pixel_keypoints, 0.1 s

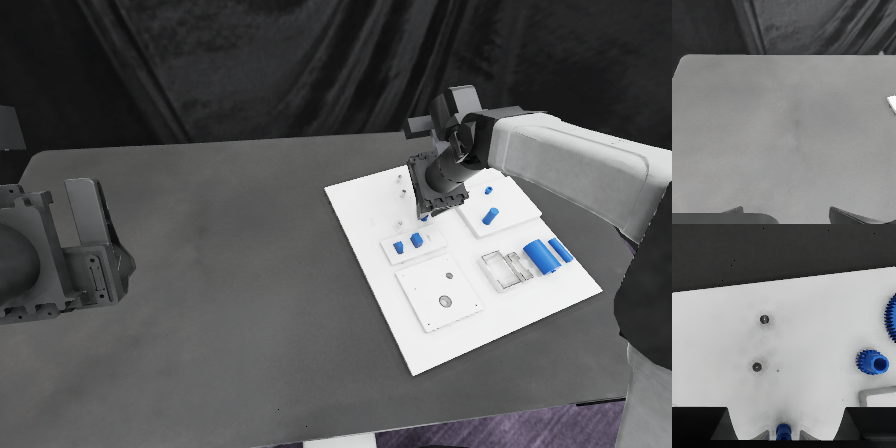R 175 -18 628, -12 21 97, 97 -19 16, 26. L -245 47 321, -14 -24 96, 99 -10 12, 74. Camera 536, 4 -54 -84

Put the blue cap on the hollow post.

R620460502580489503599483501 L144678500303563500201579500
